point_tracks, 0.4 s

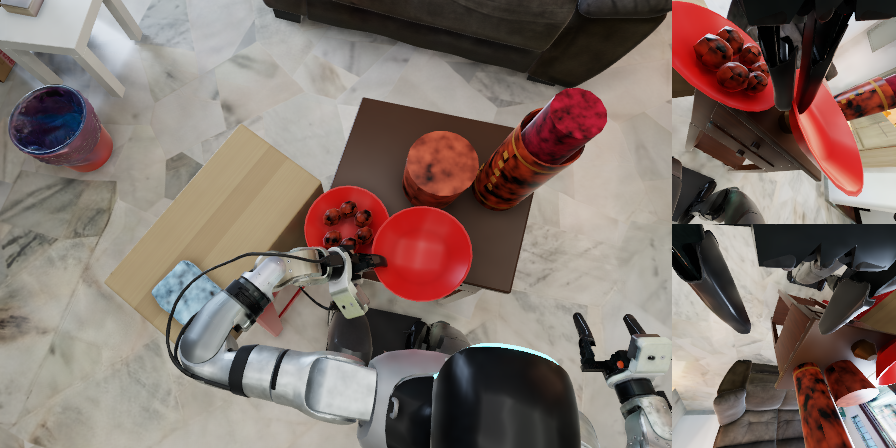R 443 160 707, 0 -75 66, -100 0 0, 78. L 75 69 769, 75 1 66, 62 -34 -71, 7. Camera 1609, -1 -26 -96
0: (635.9, 394.1, 0.628)
1: (632.2, 320.8, 0.707)
2: (573.4, 320.5, 0.707)
10: (326.5, 266.3, 0.690)
11: (382.6, 260.4, 0.760)
12: (372.4, 264.3, 0.779)

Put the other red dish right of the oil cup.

0: (636.1, 394.0, 0.628)
1: (632.3, 320.6, 0.707)
2: (573.3, 320.4, 0.707)
10: (345.3, 267.1, 0.688)
11: (399.2, 262.5, 0.758)
12: (391.2, 265.4, 0.772)
